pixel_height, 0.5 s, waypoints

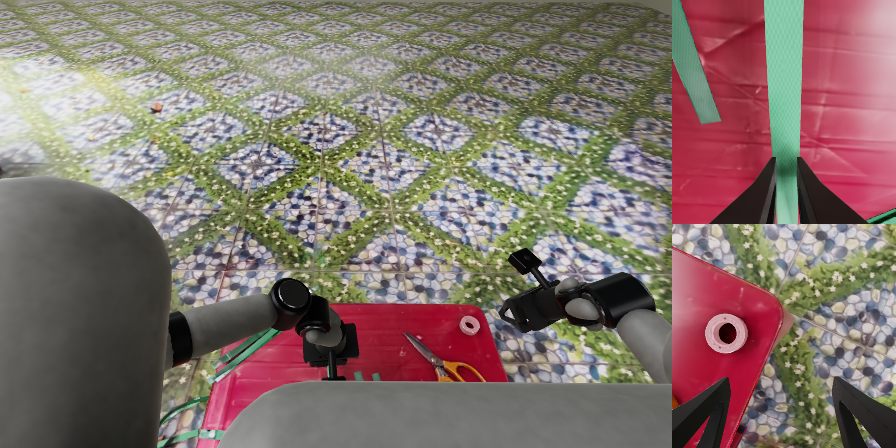R 381 630 359, -17 90 40, 91 -1 41, 65. L -11 687 273, -1 100 0, -100 -1 -9, 12. Base. Camera 733, 0 72 69, 100 0 0

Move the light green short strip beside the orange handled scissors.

R516309103500500500501 L394407049499494500495 B500500500
